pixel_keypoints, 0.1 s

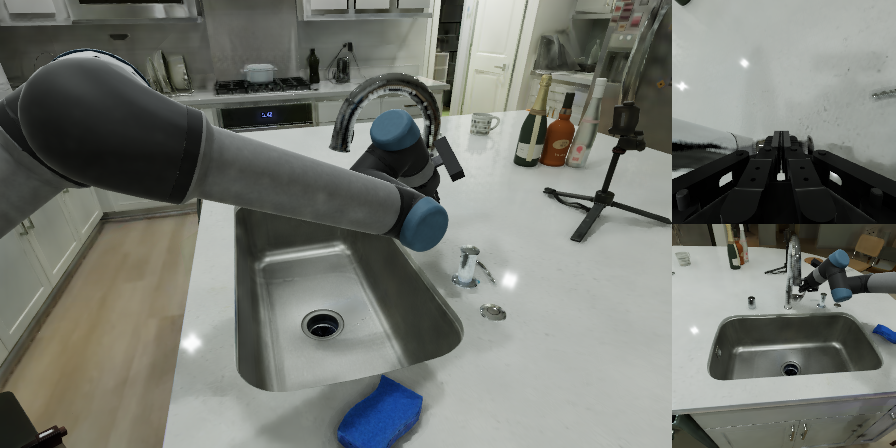R 228 -40 832, 46 41 79, 20 82 -54, 1. Camera 487, -2 -87 -49

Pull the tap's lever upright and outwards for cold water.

R584433497598469495600477500
